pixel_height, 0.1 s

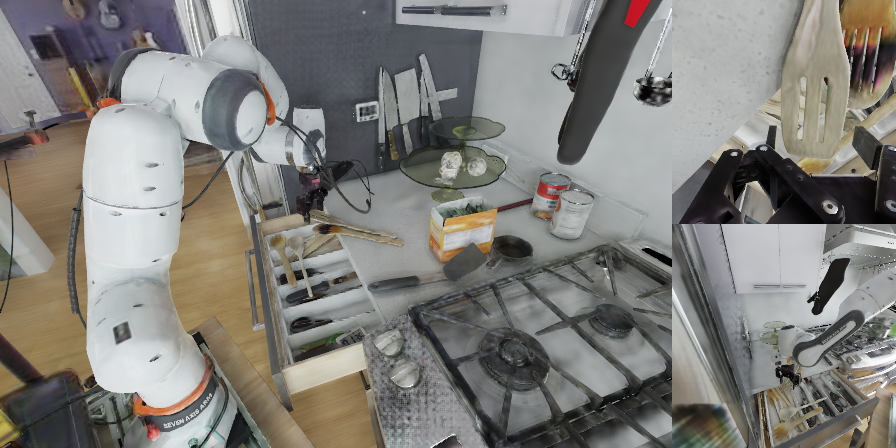R -129 574 892, -9 100 2, -49 -3 -87, 73. Camera 590, -6 57 82, 99 10 0

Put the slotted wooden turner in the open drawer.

R315216009502502497460
